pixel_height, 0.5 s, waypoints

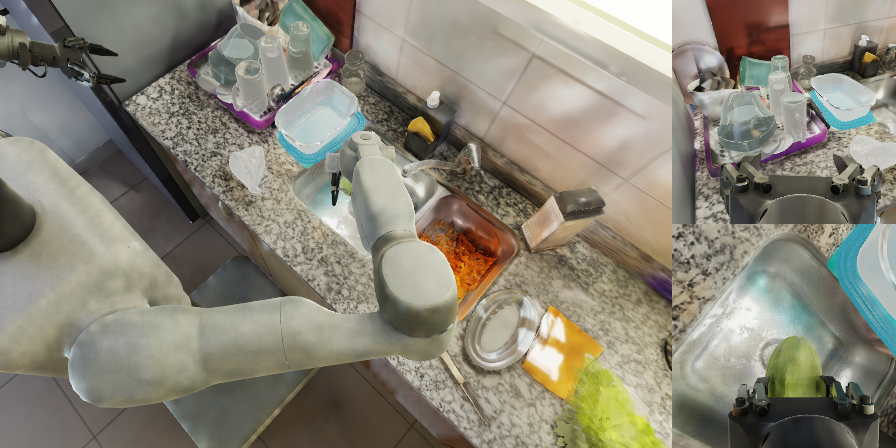R 62 906 529, 3 94 34, 7 -34 94, 55. L -521 686 729, 74 57 35, 41 3 -91, 89. Camera 1123, 0 91 42, 100 0 0

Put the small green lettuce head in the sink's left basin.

R354200082500491500493
